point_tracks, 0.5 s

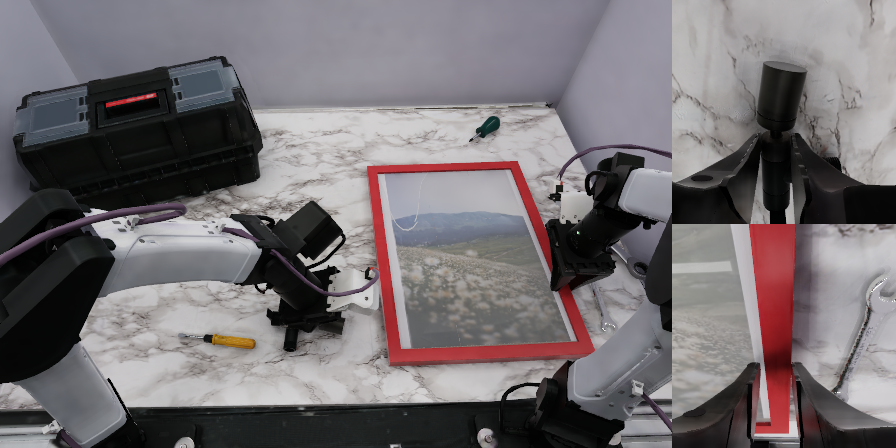R 405 100 766, -2 45 89, 100 -3 3, 23. L -38 161 730, 44 57 70, -7 80 -60, 23. Camera 707, -1 -60 -80
0: (601.5, 253.6, 0.659)
1: (551.2, 280.3, 0.766)
2: (575.2, 279.6, 0.767)
10: (275.3, 285.8, 0.646)
11: (312.3, 330.7, 0.717)
12: (314.8, 307.2, 0.743)

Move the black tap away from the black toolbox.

0: (603.5, 254.1, 0.657)
1: (559.4, 279.6, 0.764)
2: (570.4, 279.1, 0.765)
10: (281.1, 287.2, 0.648)
11: (319.3, 326.0, 0.724)
12: (321.0, 315.0, 0.735)
